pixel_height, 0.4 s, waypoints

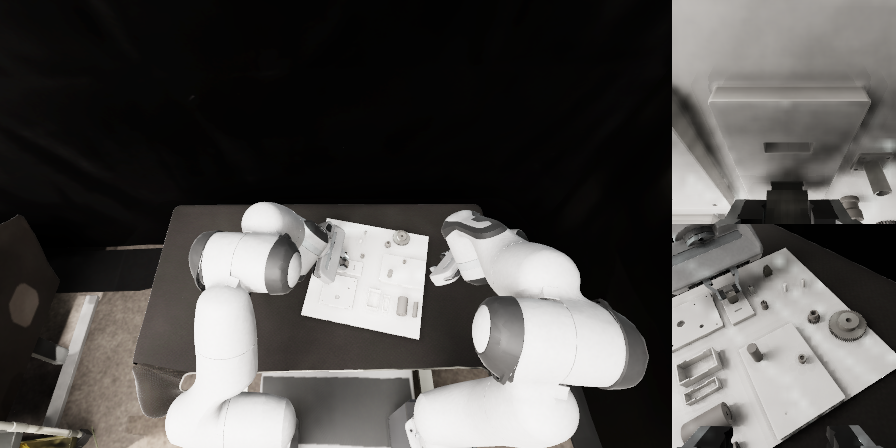R 321 1021 514, -48 84 24, 64 14 76, 46. L 38 1163 584, 69 71 -15, 21 0 98, 20. Camera 1200, 1 84 54, 100 -1 0

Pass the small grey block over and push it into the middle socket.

R440262180500500500500 L343265024500500500480
